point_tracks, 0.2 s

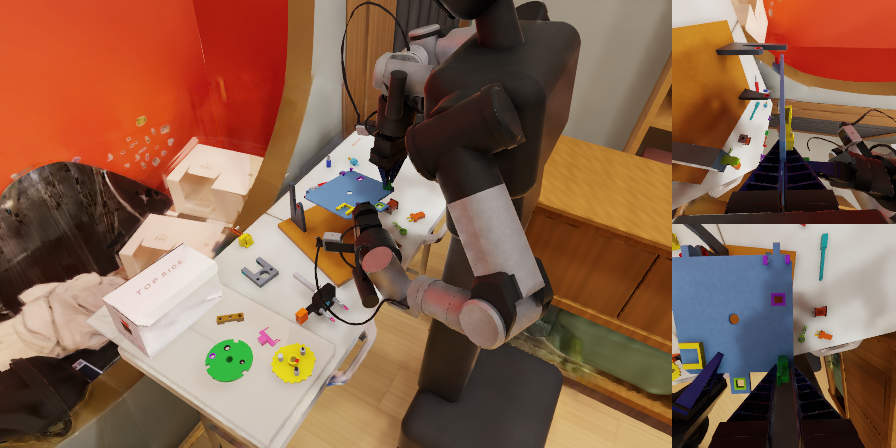R 133 -109 1199, -8 68 72, 72 -46 52, 22. L 53 -44 1168, -24 -54 81, -10 -81 -58, 5. Camera 942, 0 -73 -68
0: (396.6, 142.8, 1.113)
1: (382.8, 184.5, 1.189)
2: (393.8, 177.6, 1.210)
10: (372.1, 233.3, 1.071)
11: (357.1, 202.0, 1.161)
12: (357.9, 210.4, 1.175)

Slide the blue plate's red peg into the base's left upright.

0: (398.3, 133.1, 1.092)
1: (383.9, 176.1, 1.167)
2: (395.1, 169.3, 1.189)
10: (372.1, 233.4, 1.071)
11: (357.1, 202.9, 1.162)
12: (357.8, 209.7, 1.174)
